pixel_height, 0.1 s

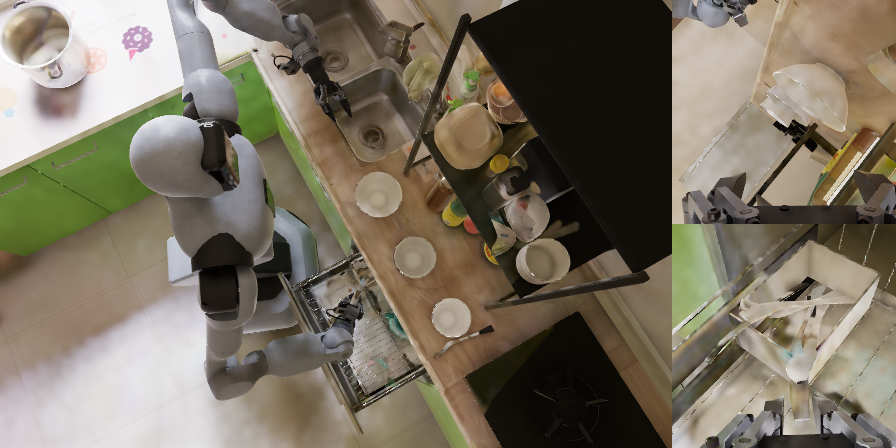R 74 1730 154, 25 78 57, 92 0 -40, 23. L 20 1306 646, 50 21 -84, 57 66 50, 85. Camera 1873, 0 97 24, 100 0 0

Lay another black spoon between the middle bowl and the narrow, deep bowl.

R357295140500500500501 L343118568500500500501
